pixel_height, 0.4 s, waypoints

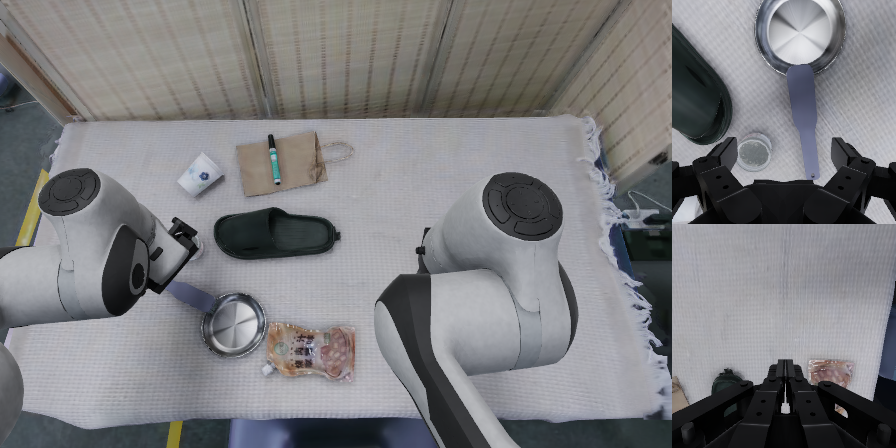R 143 651 157, -5 100 5, 0 5 -100, 1. L -306 758 204, 0 100 0, -57 0 -82, 83. Camera 910, 0 93 36, 100 0 0

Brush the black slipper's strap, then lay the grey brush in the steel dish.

R424277260500500500499 L187292072489481480487
